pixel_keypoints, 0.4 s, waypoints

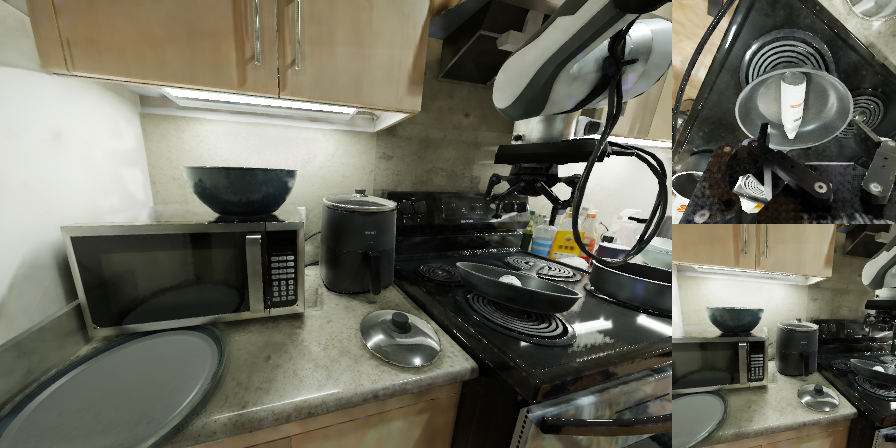R 419 -5 476, 14 91 39, -75 -16 64, 88. Camera 335, 3 -98 -21

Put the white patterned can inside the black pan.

done
